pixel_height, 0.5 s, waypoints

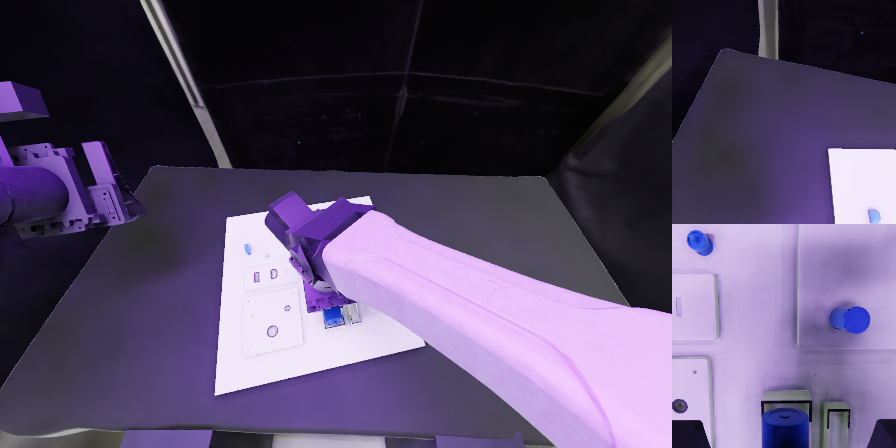R -8 453 130, -3 98 22, 98 -1 20, 29. L -335 292 219, -14 66 73, 98 -1 21, 73. Camera 510, 0 82 57, 100 0 0

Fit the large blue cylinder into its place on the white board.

R331304055500500500471 L114216218500500500500
